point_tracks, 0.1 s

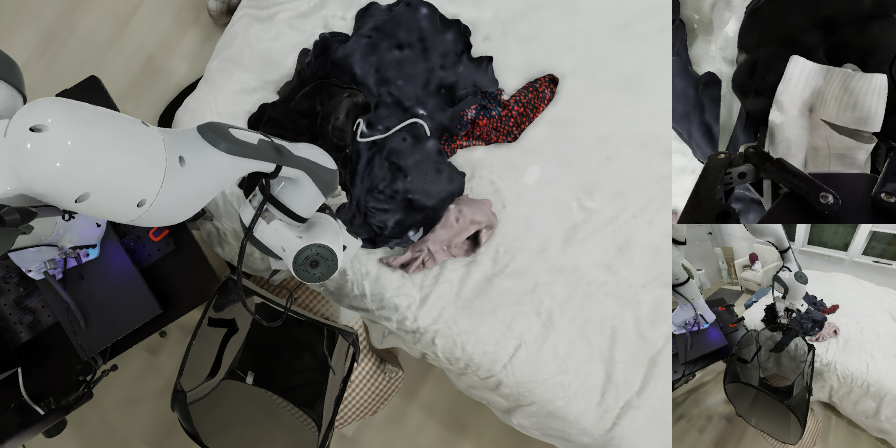R -44 -47 945, -4 -31 95, -13 -94 -32, 87. Camera 1136, 0 -3 -100
0: (316.7, 219.2, 0.831)
1: (320.2, 225.4, 0.962)
2: (313.4, 180.5, 0.928)

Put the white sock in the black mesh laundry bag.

0: (316.7, 219.1, 0.831)
1: (320.1, 224.6, 0.961)
2: (313.5, 181.3, 0.929)
